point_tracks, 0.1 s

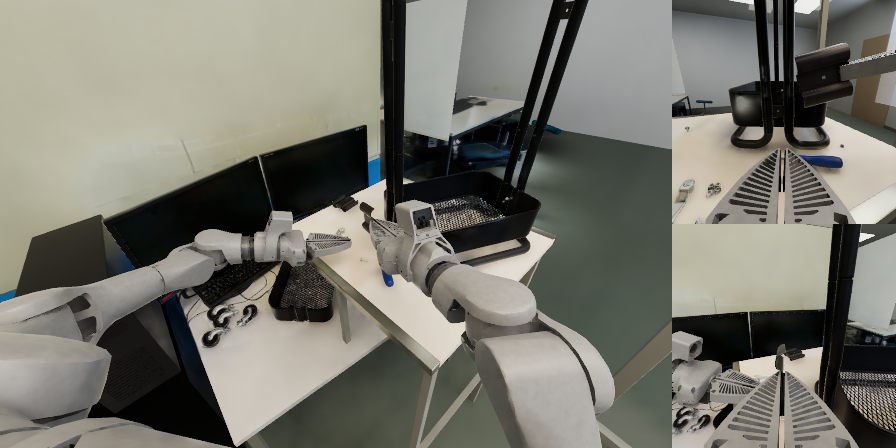R 89 2 605, -26 -31 92, 95 -25 19, 2. L 28 52 733, 97 -2 26, 23 54 -81, 4. Base. Head 13 36. Camera 547, -9 -81 -58
0: (401.7, 245.4, 0.496)
1: (371.4, 226.3, 0.603)
2: (380.3, 223.9, 0.607)
10: (301.9, 245.0, 0.702)
11: (347.4, 245.8, 0.723)
12: (345.1, 240.4, 0.743)
base: (0.000, 0.000, 0.000)
head: (0.223, 0.633)

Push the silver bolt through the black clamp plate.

0: (401.7, 245.4, 0.496)
1: (371.7, 226.1, 0.604)
2: (380.0, 223.9, 0.607)
10: (302.4, 244.5, 0.702)
11: (348.0, 245.7, 0.722)
12: (345.6, 240.0, 0.742)
